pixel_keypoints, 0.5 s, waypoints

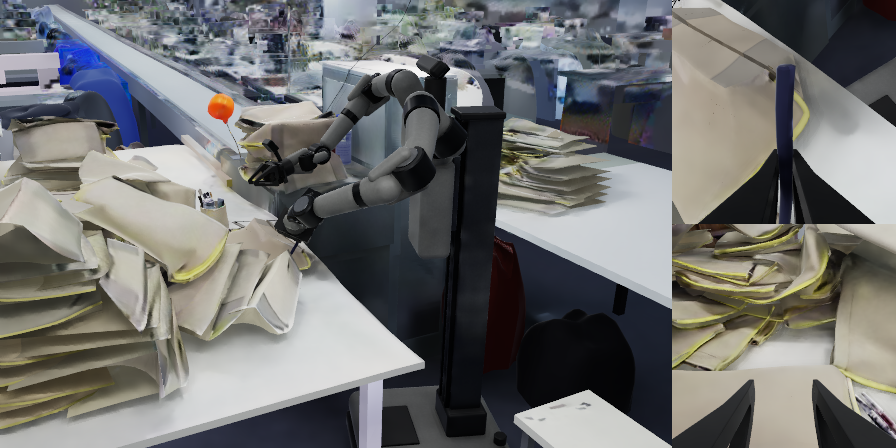R -258 -134 2120, -80 41 -44, -55 -20 81, 36. L -99 34 1851, 7 37 93, 89 40 -23, 8. Camera 812, 0 -94 -34

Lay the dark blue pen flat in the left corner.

R432409526399433544399428551 L484507479491561458487556462
